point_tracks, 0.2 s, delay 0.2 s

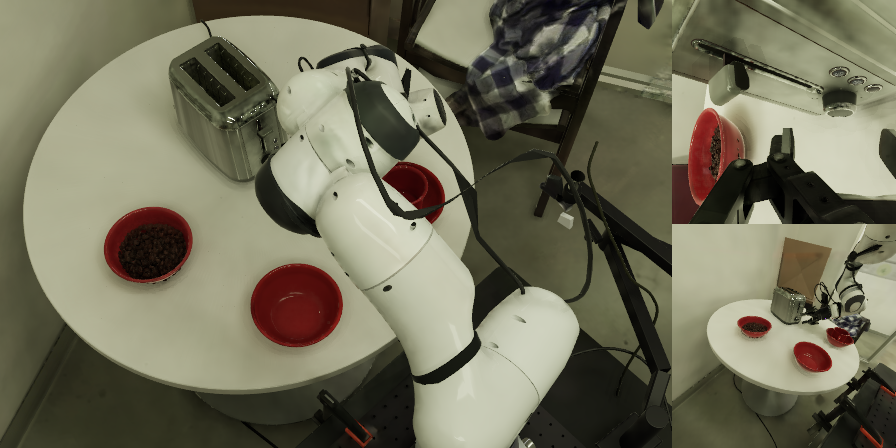R -105 -119 1517, -84 25 47, 51 11 85, 64. Camera 1295, -1 -52 -85
0: (334.0, 145.1, 1.460)
1: (270.0, 159.4, 1.481)
2: (294.3, 167.1, 1.552)

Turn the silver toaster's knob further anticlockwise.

0: (323.1, 146.8, 1.480)
1: (260.1, 159.9, 1.502)
2: (284.8, 167.5, 1.573)
